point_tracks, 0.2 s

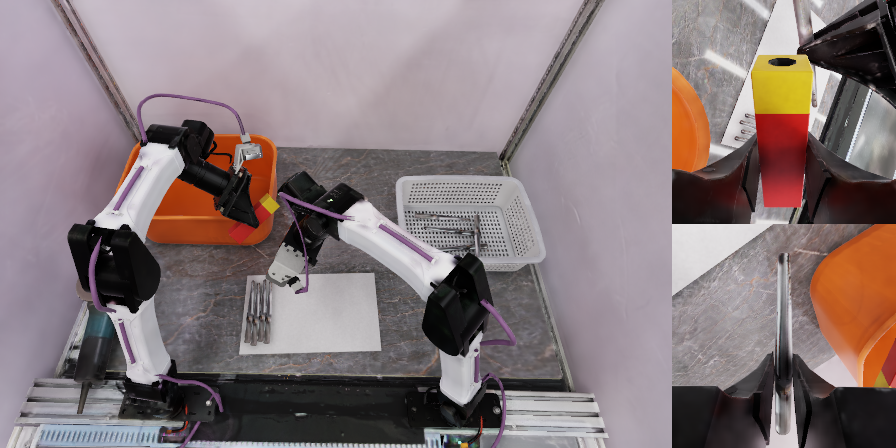R -84 31 856, -42 38 82, -83 -52 -19, 14. L -182 -14 839, 78 41 47, 37 30 -88, 32. Camera 913, 1 -55 -84
0: (319.3, 216.9, 0.757)
1: (305.0, 241.8, 0.859)
2: (291.9, 234.0, 0.853)
10: (201.2, 193.3, 0.783)
11: (255.2, 221.4, 0.816)
12: (251.1, 214.5, 0.862)

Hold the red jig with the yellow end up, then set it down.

0: (308.3, 246.9, 0.794)
1: (298.9, 283.2, 0.872)
2: (291.0, 279.5, 0.873)
10: (201.2, 193.3, 0.783)
11: (254.0, 219.1, 0.830)
12: (252.4, 216.5, 0.848)
